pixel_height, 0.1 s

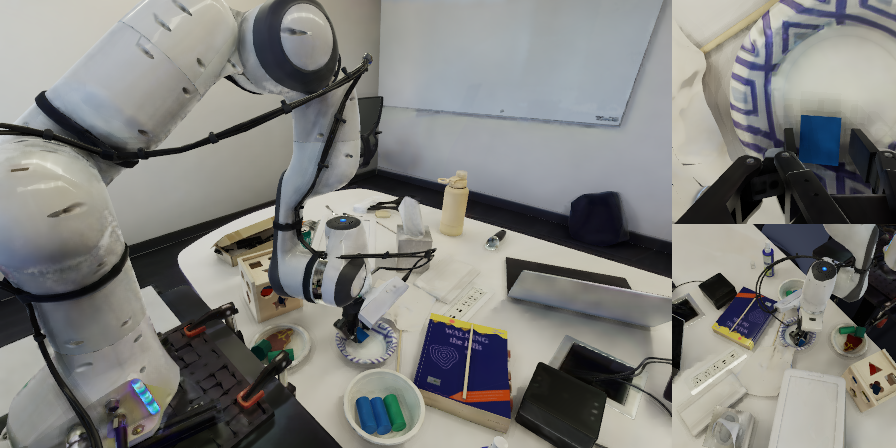R 48 620 631, 13 98 13, -69 18 -70, 44. Camera 650, -1 44 90, 100 2 0

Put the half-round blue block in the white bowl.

R361334021501498500499
